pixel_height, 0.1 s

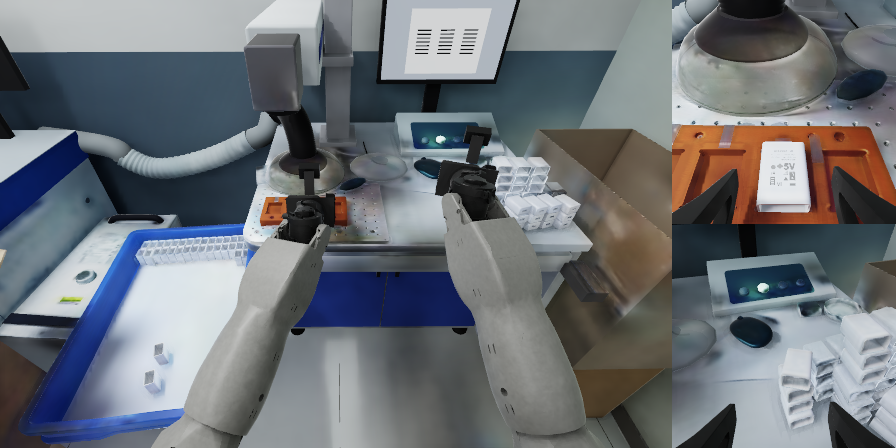R 272 369 618, 29 29 91, 95 0 -30, 55. L -55 468 646, 1 38 92, 100 -1 -1, 58. Base. Camera 800, 0 64 77, 100 0 0

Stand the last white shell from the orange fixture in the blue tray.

R463173431500500500501 L313205324500500501502 B500500500
